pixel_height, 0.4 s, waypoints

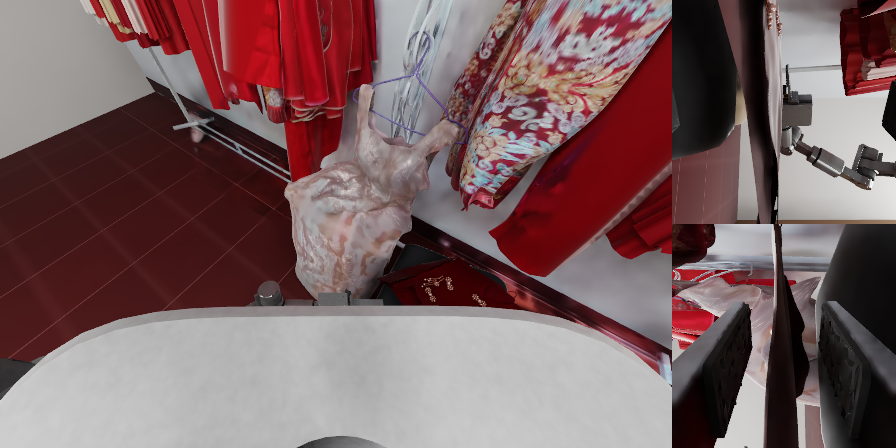R 540 732 93, -34 5 94, 5 100 -4, 30. L 120 724 176, 100 0 -1, 0 -100 -1, 93. Base. Camera 826, 0 83 56, 100 0 0

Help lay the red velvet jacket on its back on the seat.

R521340080495499491491 L376308103500500500501 B500500500
